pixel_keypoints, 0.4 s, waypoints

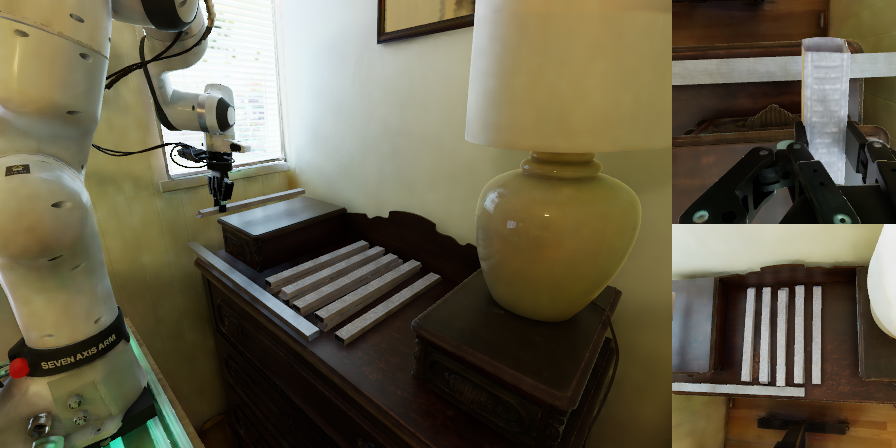R -355 -51 1009, -8 96 27, -67 -25 70, 32. Camera 463, -1 -94 -35

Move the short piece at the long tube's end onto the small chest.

R388431532390489541387487518
